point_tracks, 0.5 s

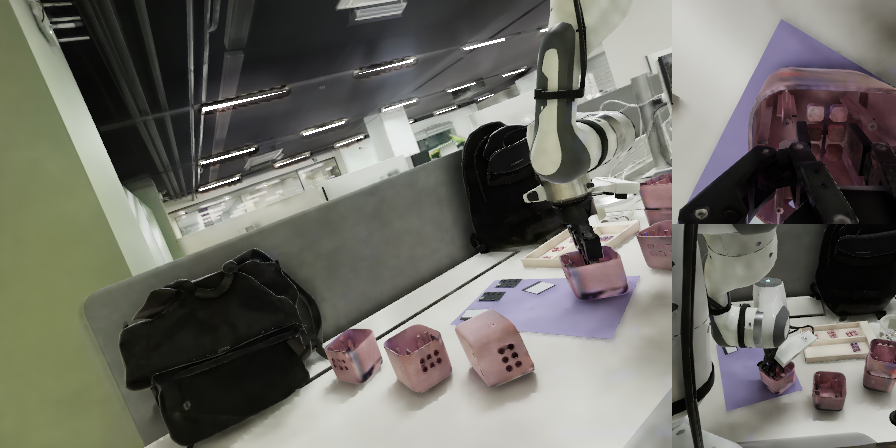R 563 94 724, 36 93 7, -37 21 -90, 28. Camera 399, -36 -93 -7
0: (576.3, 215.9, 0.716)
1: (590.2, 263.4, 0.746)
2: (597.4, 270.7, 0.702)

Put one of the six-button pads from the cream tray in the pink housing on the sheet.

0: (575.0, 216.7, 0.718)
1: (591.2, 266.0, 0.734)
2: (594.0, 269.2, 0.716)
